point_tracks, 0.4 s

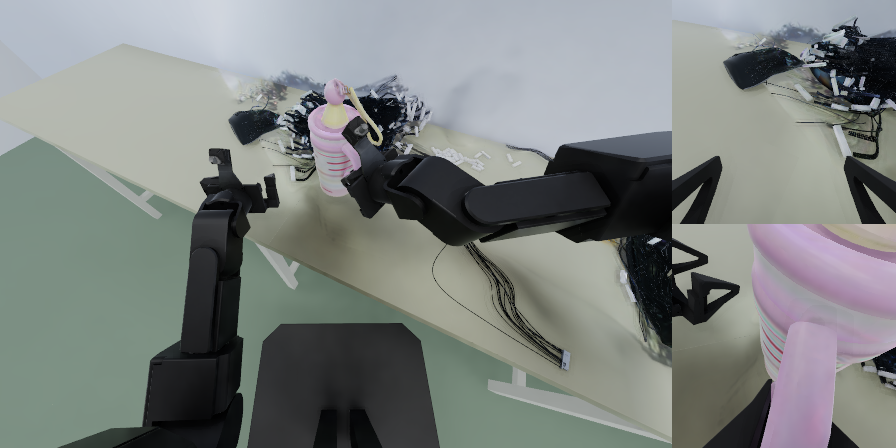R 25 -85 409, -52 -24 82, 69 -68 24, 16. L -196 -105 495, 1 -65 76, 100 -1 -2, 99. Base. Camera 437, 0 -50 -86
0: (396.7, 185.6, 0.311)
1: (342.9, 185.9, 0.405)
2: (355.5, 174.1, 0.414)
10: (231.4, 209.4, 0.403)
11: (276.8, 178.2, 0.493)
12: (225.9, 179.1, 0.496)
base: (0.000, 0.000, 0.000)

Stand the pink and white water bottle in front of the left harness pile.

0: (386.3, 185.6, 0.312)
1: (337.3, 183.6, 0.407)
2: (344.3, 176.9, 0.412)
